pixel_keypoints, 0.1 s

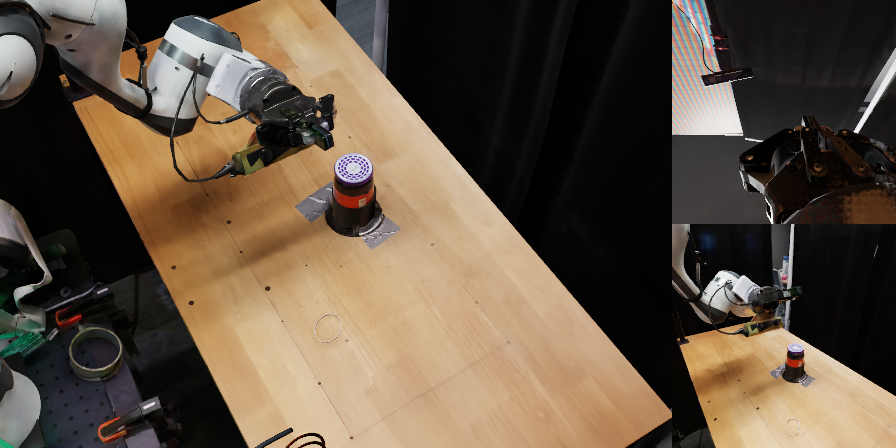R -16 -112 1014, 51 44 -74, 84 -43 33, 0. Camera 1157, -1 -56 -83

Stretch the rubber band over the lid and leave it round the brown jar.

R438353512475442545489430546
